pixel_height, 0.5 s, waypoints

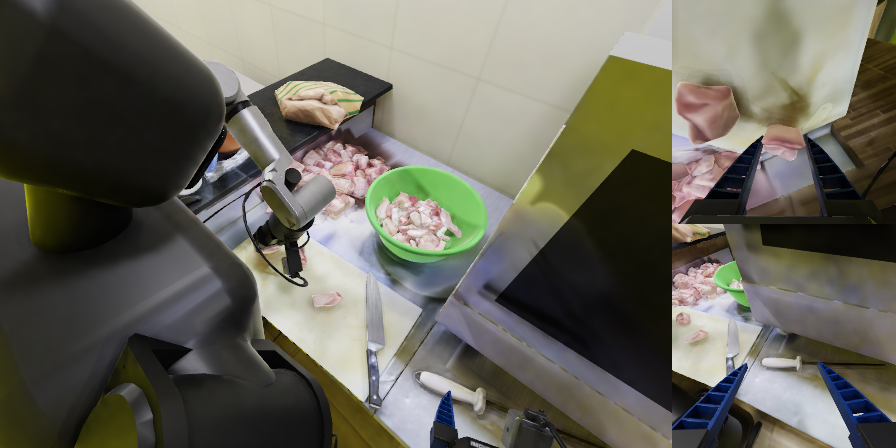R 232 556 77, 26 58 77, 95 0 -32, 102. L -180 703 494, -44 87 21, -81 -28 -52, 58. Camera 762, 1 78 63, 100 -1 0

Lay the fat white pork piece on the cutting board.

L269246056501500500518
